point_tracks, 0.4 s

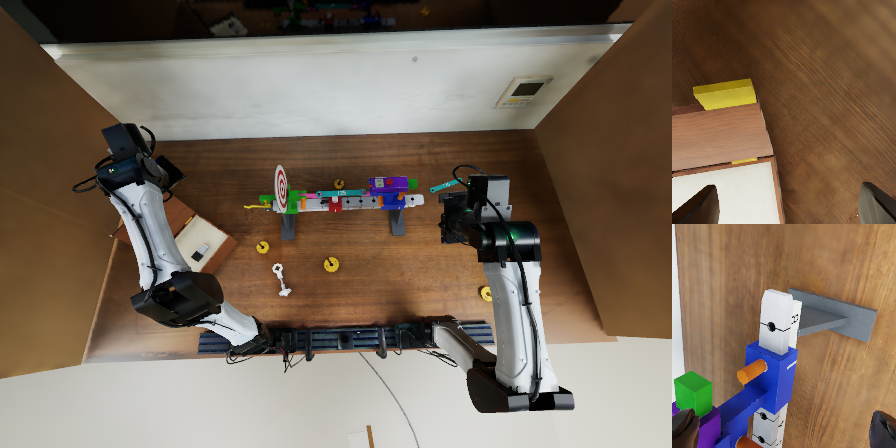R 268 -29 667, -1 -21 98, 14 97 21, 69. L -453 -109 709, -39 -6 92, 66 -72 24, 56. Camera 909, -1 -35 -94
0: (467.9, 222.2, 0.550)
1: (443.2, 194.7, 0.658)
2: (445.1, 229.7, 0.676)
10: (153.3, 178.0, 0.599)
11: (175.3, 172.8, 0.718)
12: (152.0, 192.5, 0.700)

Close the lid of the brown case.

0: (467.9, 222.3, 0.550)
1: (443.2, 194.5, 0.658)
2: (445.1, 229.9, 0.676)
10: (144.0, 178.3, 0.614)
11: (160.9, 174.0, 0.730)
12: (140.2, 195.2, 0.709)
